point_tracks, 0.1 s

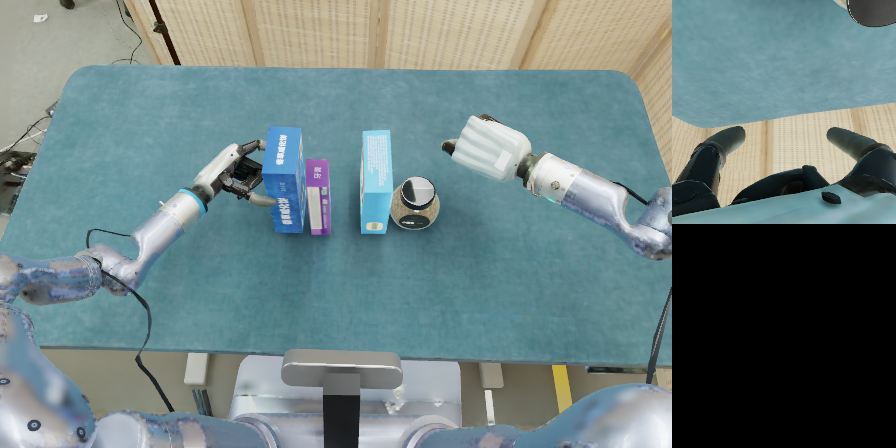R 249 -129 801, 23 -18 96, -94 -31 17, 66, tips 3 90 122, -9 146 136, -17 81 89, -32 82 77, -48 76 69. L -114 -85 846, 100 4 -4, 6 -88 47, 94, tips 15 73 134, 26 157 140, 39 79 103, 47 79 80, 66 76 77. Camera 849, -1 -46 -89
0: (484.8, 151.6, 0.686)
1: (504.5, 156.5, 0.793)
2: (455.3, 142.7, 0.808)
3: (0.003, 0.090, 0.122)
4: (-0.009, 0.146, 0.136)
5: (-0.017, 0.081, 0.089)
6: (-0.032, 0.082, 0.077)
7: (-0.048, 0.076, 0.069)
10: (209.4, 175.0, 0.850)
11: (277.7, 152.5, 0.872)
12: (270.2, 204.2, 0.819)
13: (0.015, 0.073, 0.134)
14: (0.026, 0.157, 0.140)
15: (0.039, 0.079, 0.103)
16: (0.047, 0.079, 0.080)
17: (0.066, 0.076, 0.077)

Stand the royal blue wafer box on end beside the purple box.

0: (484.6, 151.6, 0.686)
1: (506.6, 157.1, 0.793)
2: (453.1, 142.1, 0.809)
10: (210.2, 176.1, 0.856)
11: (276.6, 163.4, 0.868)
12: (272.2, 194.7, 0.835)
13: (0.015, 0.073, 0.135)
14: (0.026, 0.158, 0.140)
